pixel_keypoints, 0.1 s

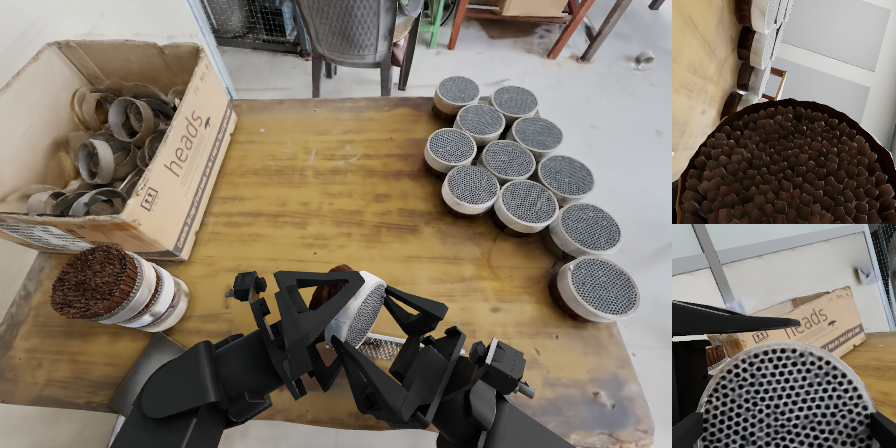R 28 95 298, -73 -67 14, 60 -52 61, 75. L 18 91 304, 87 -39 30, -8 -72 -69, 100. Camera 443, -6 -46 -89

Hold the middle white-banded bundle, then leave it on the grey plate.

R616767492503680508546598478 L409718492515573482521664496
